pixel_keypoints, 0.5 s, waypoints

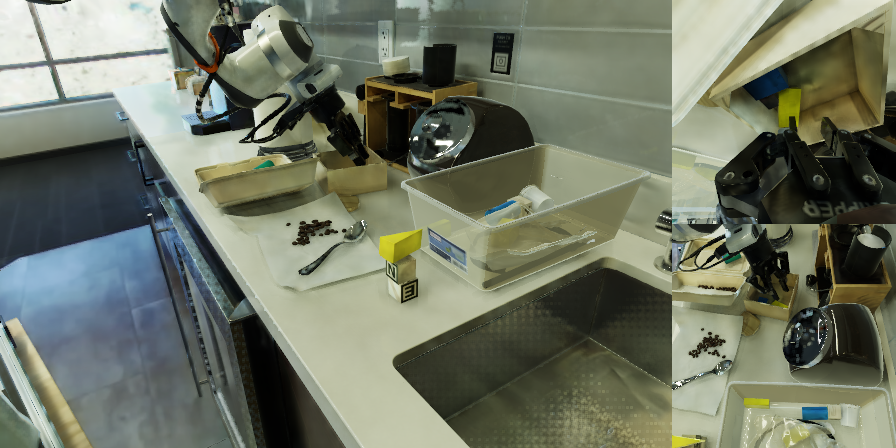R 56 -144 979, 56 77 31, 23 -51 83, 36. Camera 377, -6 -89 -45

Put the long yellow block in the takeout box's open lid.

R495340498522419494527402501
